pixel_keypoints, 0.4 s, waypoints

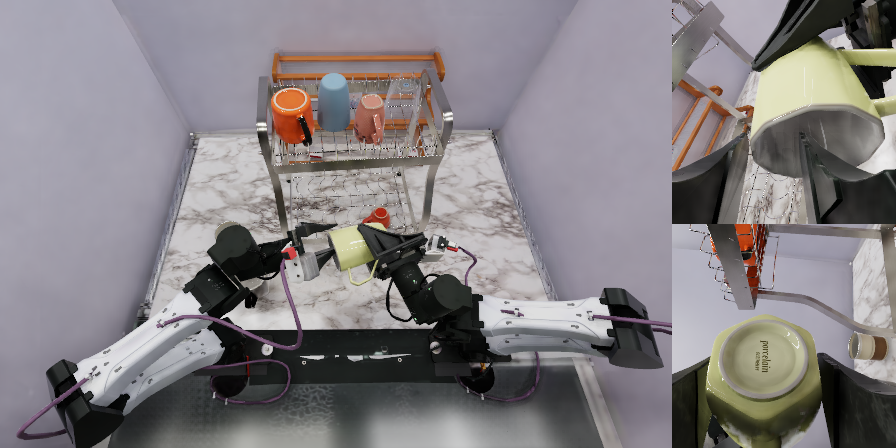R 64 26 633, -41 -83 38, 4 40 91, 75. L -2 28 628, 96 -25 12, 24 97 9, 43. Camera 855, 0 -49 -87

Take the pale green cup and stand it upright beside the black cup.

R559598500531511532530527473 L440540491504539485494490482
